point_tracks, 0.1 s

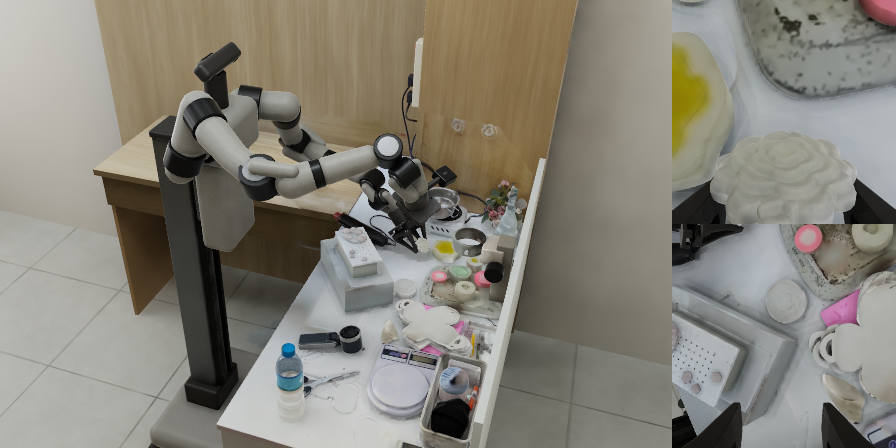R 200 -20 1684, 17 38 91, 63 67 -40, 32. L 256 68 2134, 55 83 -2, -67 43 -61, 46. Camera 1310, 0 -83 -56
0: (415.4, 194.8, 1.575)
1: (411.4, 208.6, 1.694)
2: (426.1, 223.0, 1.673)
10: (398.0, 213.5, 2.137)
11: (413.3, 251.0, 2.114)
12: (426.2, 241.3, 2.154)

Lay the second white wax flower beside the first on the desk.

0: (415.4, 194.8, 1.575)
1: (411.3, 208.4, 1.694)
2: (426.3, 223.2, 1.673)
10: (397.1, 214.0, 2.140)
11: (413.7, 250.3, 2.120)
12: (423.4, 243.3, 2.151)
